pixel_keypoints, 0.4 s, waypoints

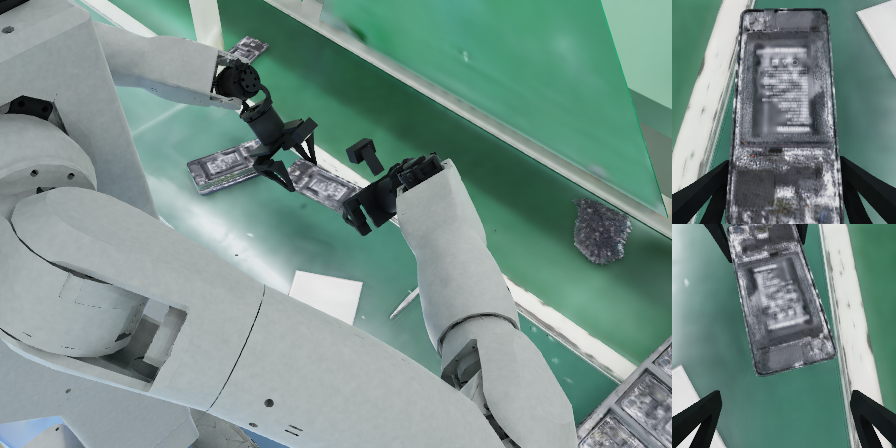R 54 -35 1157, -40 13 90, 75 -52 41, 89. L -68 -96 1244, 52 75 41, -55 66 -51, 75. Camera 997, 0 -62 -78

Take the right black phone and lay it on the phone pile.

R595511451539538468597505456 L372353495413430513419391511
